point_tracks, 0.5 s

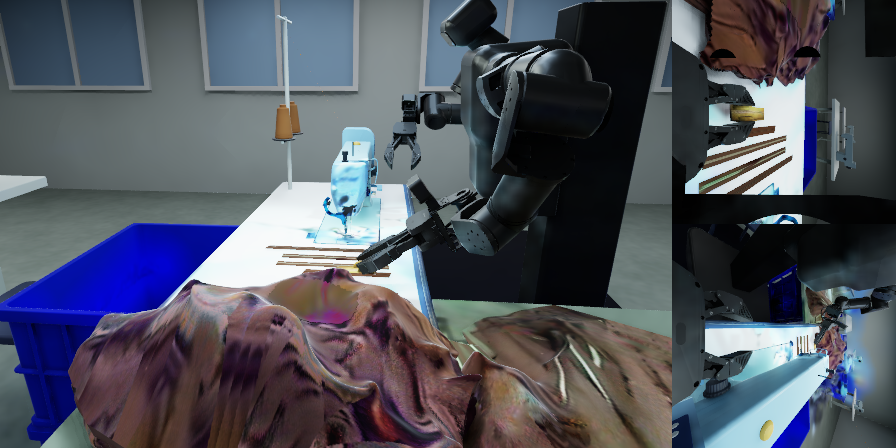R 216 -192 1509, -15 83 -54, -98 -6 18, 60. L 60 85 987, -84 50 23, 7 -32 94, 32. Camera 446, 0 -95 -32
0: (404.3, 139.0, 1.574)
1: (414.1, 166.1, 1.502)
2: (389.4, 165.2, 1.517)
10: (413.0, 235.8, 0.959)
11: (364.2, 258.6, 1.011)
12: (364.0, 268.4, 0.962)

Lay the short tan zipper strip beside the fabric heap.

0: (404.3, 139.0, 1.574)
1: (414.1, 166.1, 1.502)
2: (389.5, 165.2, 1.516)
10: (428.5, 246.6, 0.962)
11: (379.9, 268.8, 1.021)
12: (380.5, 281.7, 0.960)
